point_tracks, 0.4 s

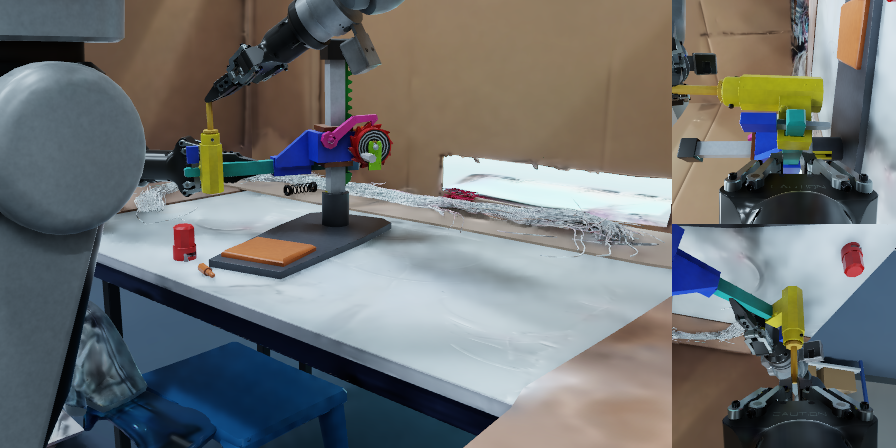R -174 -177 972, -77 42 49, -42 24 -87, 7. L -129 -86 1066, 99 4 -16, 1 97 25, 20. Camera 272, 1 -97 -24
0: (273.7, 50.9, 0.913)
1: (217.3, 96.7, 0.984)
2: (206.0, 98.3, 0.960)
10: (177.6, 166.1, 1.085)
11: (252.4, 180.6, 1.071)
12: (251.4, 154.9, 1.061)

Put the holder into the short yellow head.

0: (274.9, 59.1, 0.917)
1: (215.9, 103.0, 0.983)
2: (207.8, 104.3, 0.965)
10: (177.5, 166.1, 1.085)
11: (252.0, 174.2, 1.068)
12: (251.5, 161.3, 1.063)
